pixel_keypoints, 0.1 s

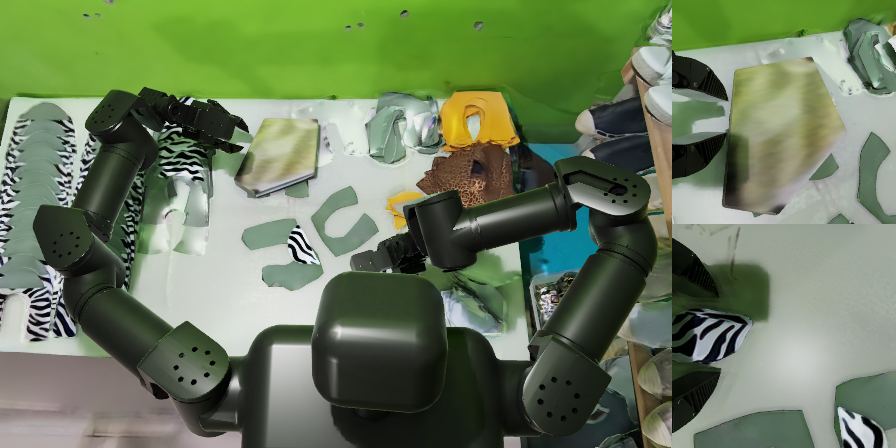R 118 112 1227, -16 37 91, -35 -89 30, 72. L -218 -194 1262, 49 13 86, -32 95 4, 31. Camera 1207, 0 -32 -95

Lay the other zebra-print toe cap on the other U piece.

R567551506561608505544547506 L367349500401386500408358500
